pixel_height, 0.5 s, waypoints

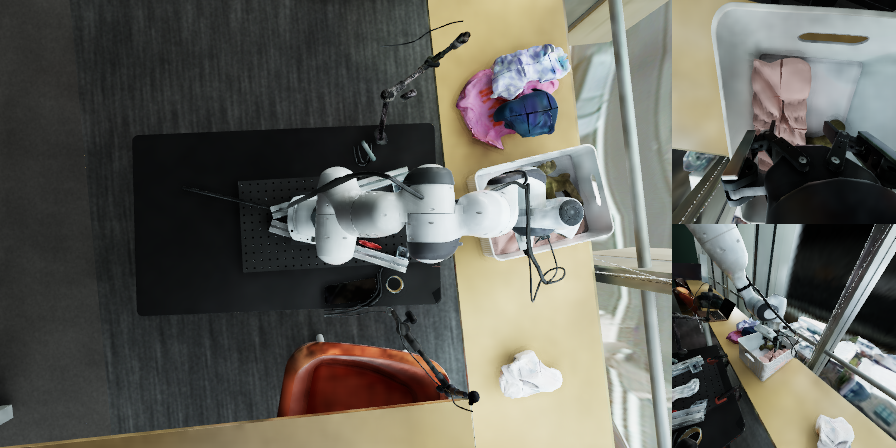R 609 1877 55, 0 100 0, -28 0 96, 84. Camera 2008, 1 100 2, 100 -1 0

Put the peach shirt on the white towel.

R518217036500499500501
